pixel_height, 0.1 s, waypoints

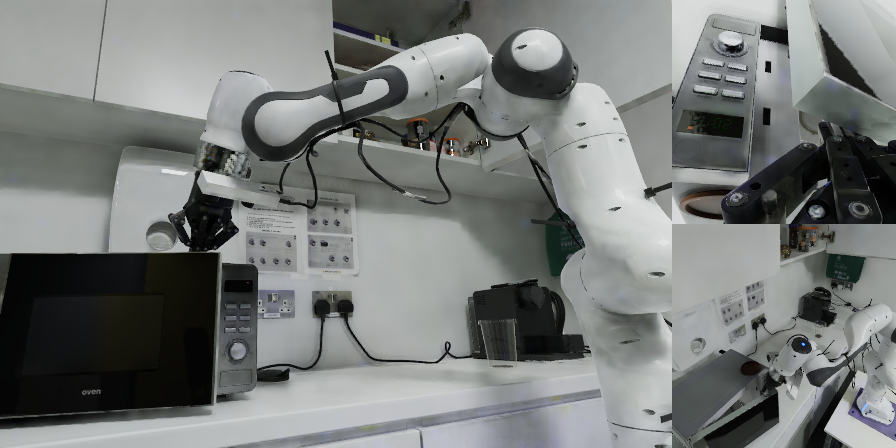R -247 -124 700, -33 88 34, -74 -1 -68, 0. Camera 119, 1 -26 97, 100 4 0

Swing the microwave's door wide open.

R191258243503474502499
